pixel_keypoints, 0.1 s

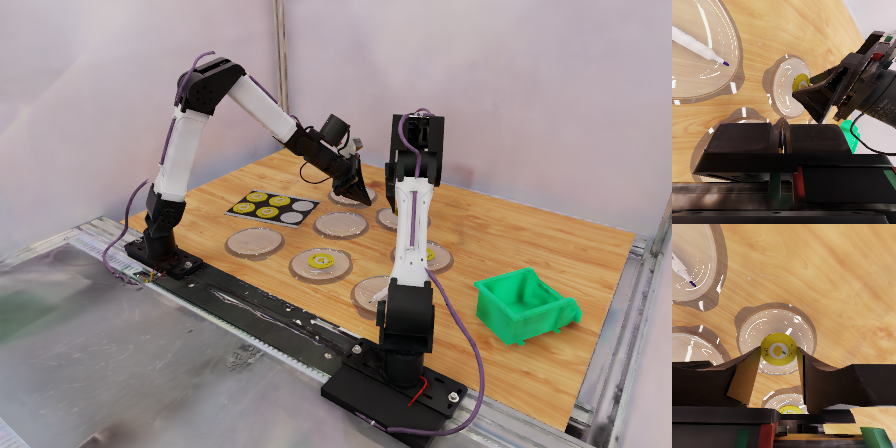R 179 -46 1282, 2 56 83, 100 1 -2, 58. L 79 -63 1266, 74 44 51, 66 -37 -65, 0. Camera 621, 0 -87 -49

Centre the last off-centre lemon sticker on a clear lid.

R574432502555475501582476501
